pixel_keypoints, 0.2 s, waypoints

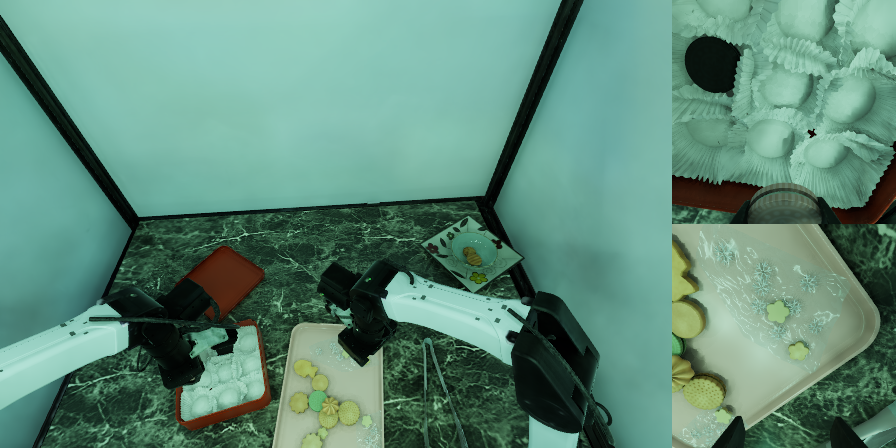R 60 259 721, -1 66 75, 73 -51 45, 52. L -298 305 713, 3 68 73, 53 61 -59, 38. Camera 813, -3 -67 -74

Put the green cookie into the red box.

R515667485501725483528684488 L330682496356723514354711483
